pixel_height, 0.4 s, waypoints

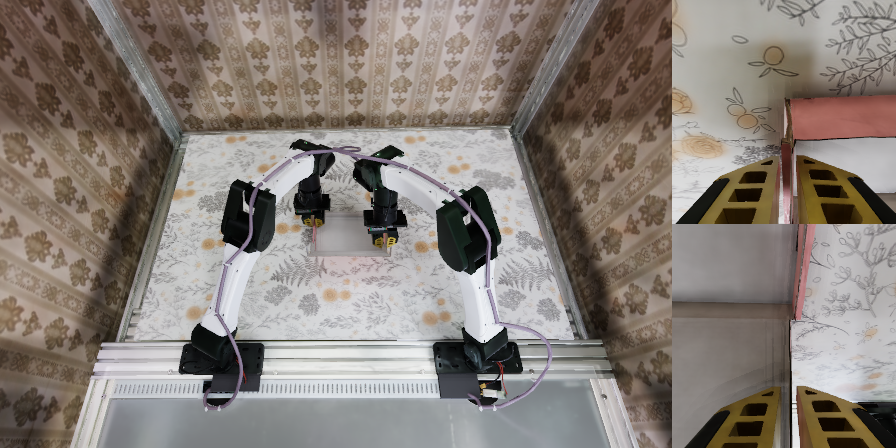R 98 853 437, 3 94 -34, 100 -2 3, 7. L -89 921 541, 3 97 -25, 100 -3 -2, 5. Camera 946, -3 86 50, 100 3 0

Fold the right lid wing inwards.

R384244094499500500517 L315223024500500500496
